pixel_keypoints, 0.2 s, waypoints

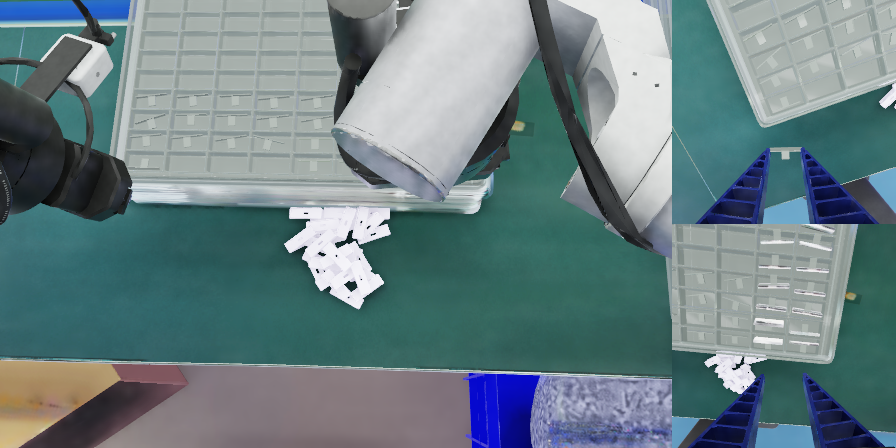R 80 -47 613, 6 5 100, 99 -10 -5, 40. L -218 -32 649, 15 6 99, 93 34 -17, 32. Camera 715, -8 -25 -97

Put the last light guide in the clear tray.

R692434480630464483692450485 L239389496325427499281413496
